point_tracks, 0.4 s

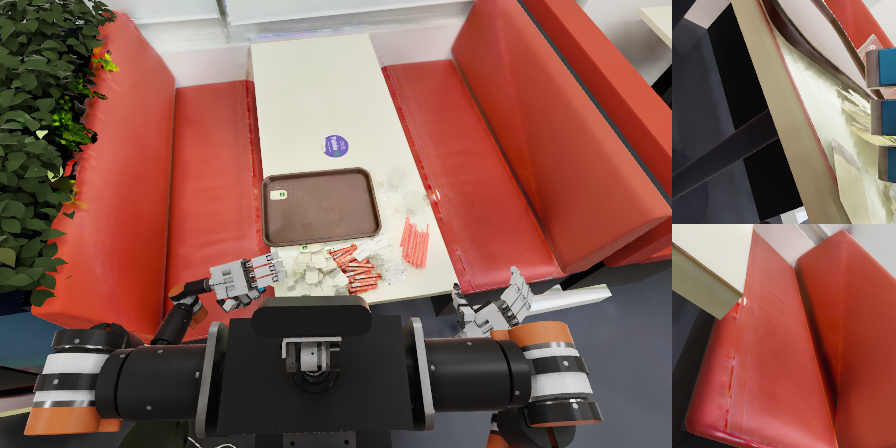R 433 201 1137, -2 -37 93, -100 4 -1, 142, tips -102 -34 149, -164 -200 127, -135 -219 125, -105 -237 123. L -225 187 1205, 42 -8 91, 63 -70 -35, 66, tips -101 56 141, -117 143 144, -85 152 141, -54 161 135. Camera 1142, 2 -50 -87
0: (491.4, 311.2, 1.025)
1: (501.1, 287.4, 1.137)
2: (449.4, 289.6, 1.136)
3: (-0.102, -0.034, 0.149)
4: (-0.164, -0.200, 0.127)
5: (-0.135, -0.219, 0.125)
6: (-0.105, -0.237, 0.123)
10: (244.2, 289.5, 1.097)
11: (275.1, 272.2, 1.190)
12: (260.4, 289.1, 1.220)
13: (-0.101, 0.056, 0.141)
14: (-0.117, 0.143, 0.144)
15: (-0.085, 0.152, 0.141)
16: (-0.054, 0.161, 0.135)

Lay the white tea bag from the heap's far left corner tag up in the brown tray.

10: (240.7, 291.6, 1.103)
11: (271.7, 274.1, 1.196)
12: (257.1, 291.0, 1.227)
13: (-0.101, 0.057, 0.140)
15: (-0.085, 0.151, 0.141)
